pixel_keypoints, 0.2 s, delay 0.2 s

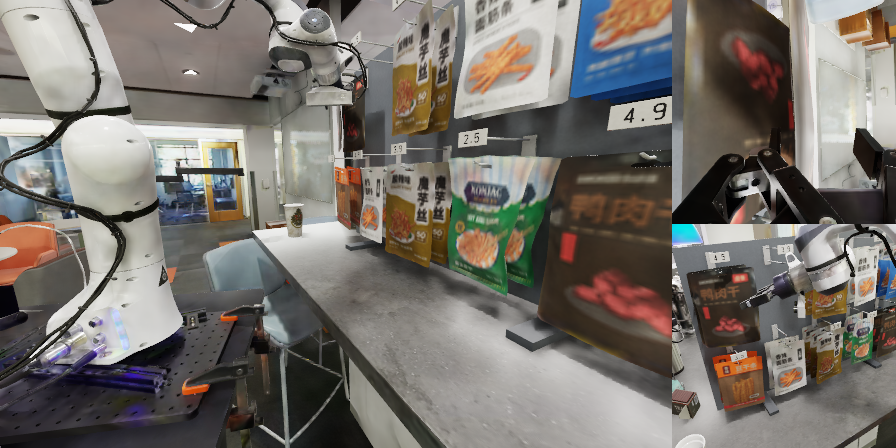R -2 -422 967, 14 16 98, -99 -3 15, 60. Camera 291, -3 -98 -19

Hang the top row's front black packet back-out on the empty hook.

R494299500513328500488331502
